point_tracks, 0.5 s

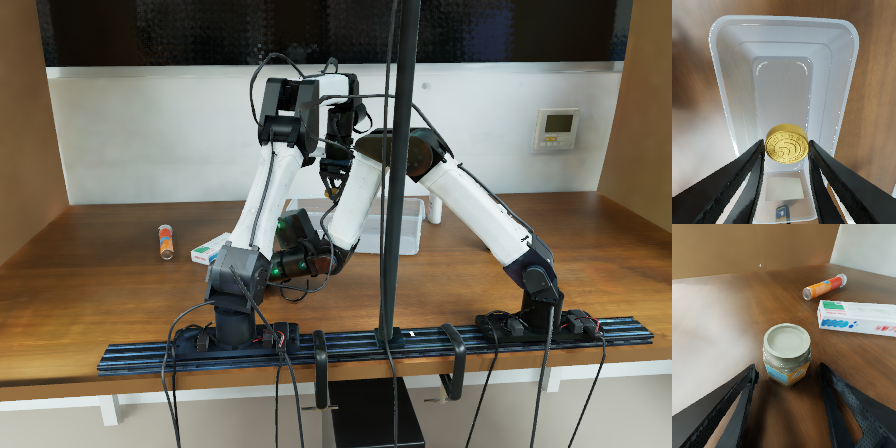R -222 110 1056, -89 22 41, 32 -34 88, 61. L -5 -78 1198, -7 88 47, 13 -46 88, 40. Camera 511, 0 -93 -37
0: (277.5, 266.5, 1.007)
1: (218.5, 286.0, 1.020)
2: (238.5, 268.9, 1.092)
10: (337.5, 142.0, 1.142)
11: (335.3, 185.9, 1.225)
12: (331.9, 196.1, 1.172)

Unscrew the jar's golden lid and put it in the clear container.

0: (324.6, 251.6, 0.982)
1: (263.6, 274.8, 0.989)
2: (278.3, 256.4, 1.061)
10: (339.0, 181.5, 1.186)
11: (332.8, 226.9, 1.241)
12: (331.6, 230.1, 1.223)
